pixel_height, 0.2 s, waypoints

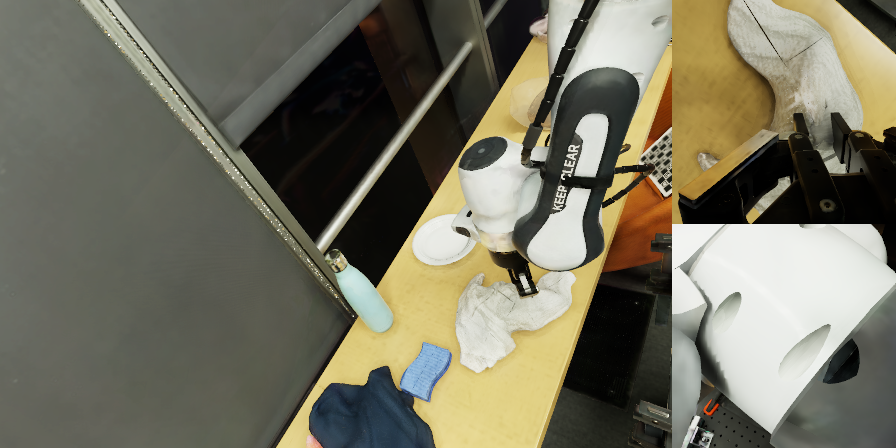R 52 696 470, 0 100 0, 0 0 -100, 23. Camera 777, -31 60 74, 89 45 0

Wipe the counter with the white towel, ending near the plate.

R524289080499500500477
